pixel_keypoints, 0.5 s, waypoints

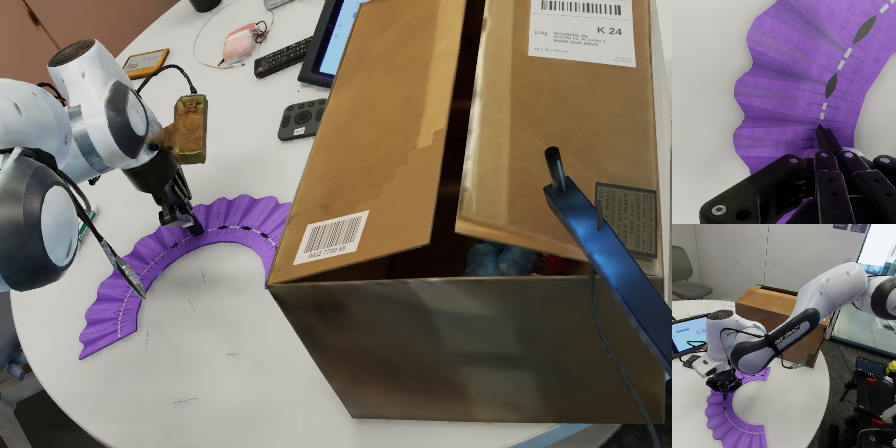R -220 2 1371, 35 65 67, 10 69 -72, 1. Camera 871, -36 -64 -67

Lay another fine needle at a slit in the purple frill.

R323425504361492509361517499
